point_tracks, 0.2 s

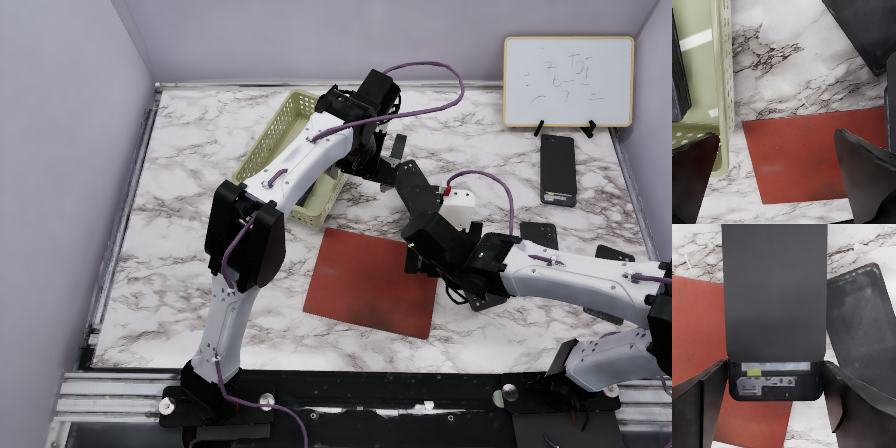R 184 58 935, 0 -26 97, 100 5 2, 75. L 47 -93 974, 15 14 98, 95 25 -18, 92. Camera 940, -2 -49 -87
0: (447.6, 277.5, 0.819)
1: (408.3, 253.4, 0.934)
2: (458.6, 256.0, 0.936)
10: (352.7, 160.9, 0.857)
11: (387.4, 183.8, 0.964)
12: (333.0, 170.3, 0.984)

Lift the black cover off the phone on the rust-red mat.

0: (434.4, 295.9, 0.809)
1: (406.8, 268.3, 0.928)
2: (451.0, 272.8, 0.921)
10: (359.0, 166.4, 0.840)
11: (392.5, 187.5, 0.949)
12: (336.1, 175.6, 0.966)
